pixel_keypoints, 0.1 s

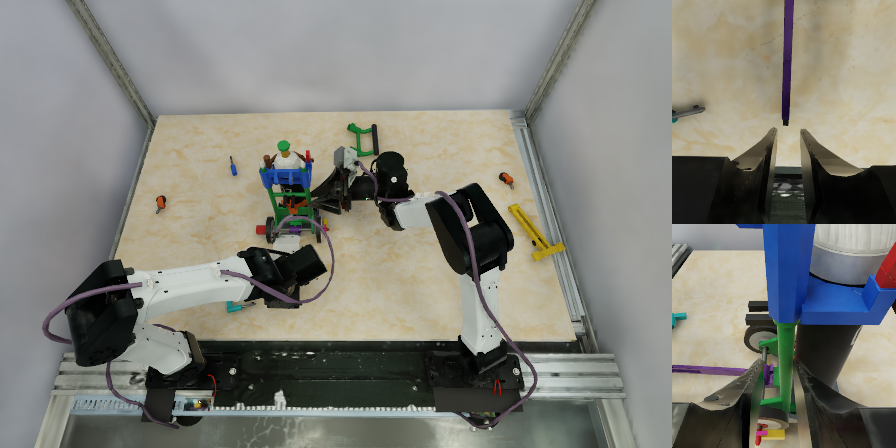R -54 -61 959, -100 1 4, 1 -86 50, 23. L -111 172 939, 3 12 99, 100 0 -3, 20. Camera 946, -4 -49 -87

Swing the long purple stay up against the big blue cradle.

R523461512472470514473451509 L444617500463612500443611500
